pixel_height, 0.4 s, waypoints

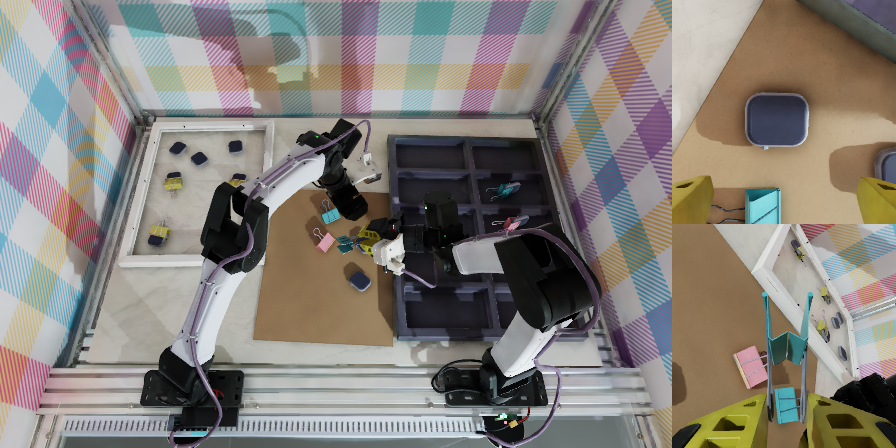R 56 851 464, -93 31 18, -17 -81 56, 17. L 27 896 592, 31 94 11, 48 -6 -87, 73. Camera 960, -1 86 51, 100 1 0

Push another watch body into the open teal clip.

R364238111501498501483 L349197072505498501501
